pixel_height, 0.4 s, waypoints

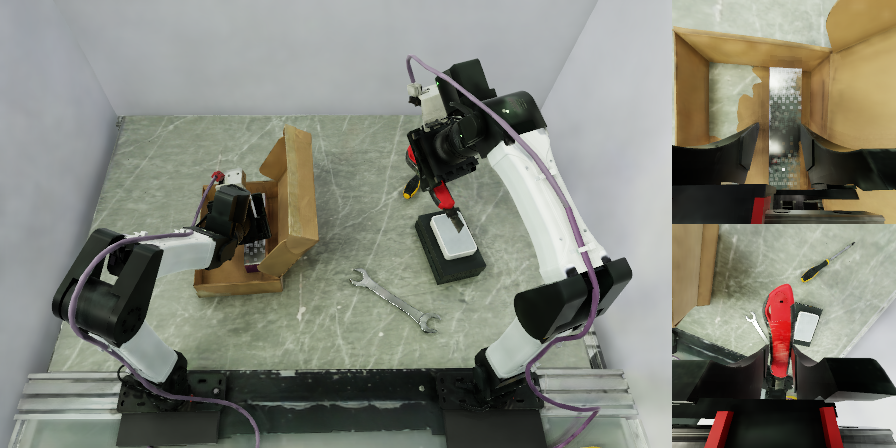R 182 671 504, -21 88 42, 89 0 46, 34. L -188 917 550, 5 65 75, 98 -19 9, 66. Camera 958, 1 85 52, 100 -1 0

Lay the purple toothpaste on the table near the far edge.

R433179288500501500466 L252231032499501501499
